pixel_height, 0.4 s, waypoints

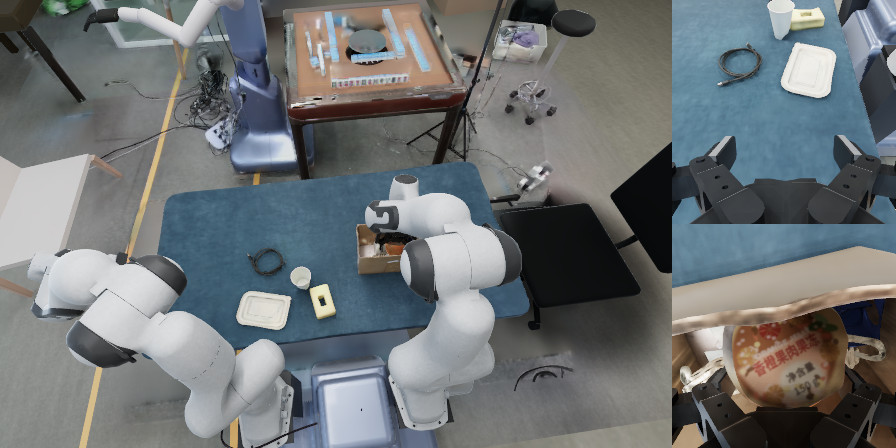R 188 1142 550, -2 96 -28, 99 -2 -14, 85. L -596 1037 387, 70 71 9, 13 0 -99, 85. Camera 1233, -2 86 50, 100 3 0

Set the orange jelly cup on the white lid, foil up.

R393249084500501500501 L163284197500500500501
